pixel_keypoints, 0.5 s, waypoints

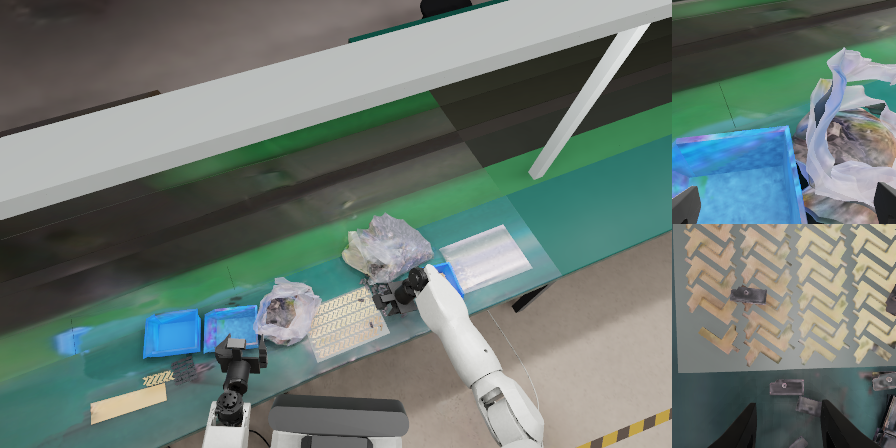R 169 272 1452, -40 56 73, -35 -82 45, 34. L -252 319 1260, 2 -62 79, 100 4 1, 89. Camera 1430, 1 -49 -87

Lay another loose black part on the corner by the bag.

R570603501555641500547615503 L402725500429670500393668500
